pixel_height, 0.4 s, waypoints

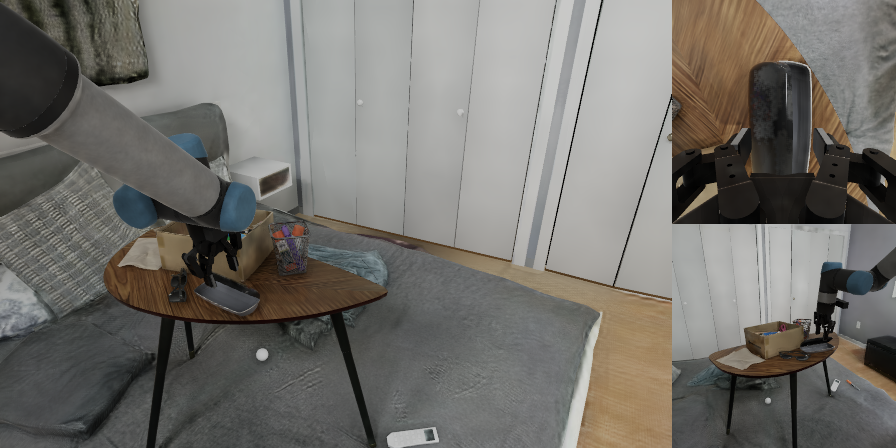R -245 479 832, 11 98 15, -57 19 -80, 54. Camera 566, 0 40 91, 100 1 0

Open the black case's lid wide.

R215276085558500459490
